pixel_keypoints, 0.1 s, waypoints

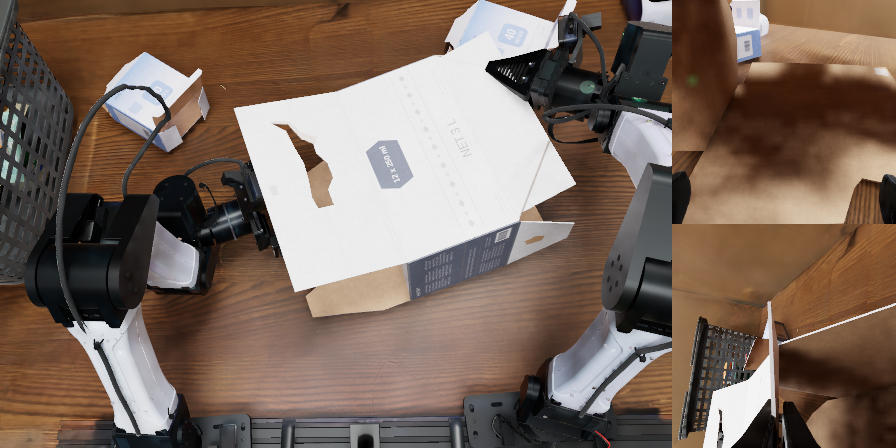R 223 -215 788, -82 -37 43, 39 19 90, 3. L -51 -41 864, 93 -33 16, 36 85 -38, 90. Camera 870, -7 -33 -94

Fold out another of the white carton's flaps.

R746306499658267503660276498 L402533495489558488472455485
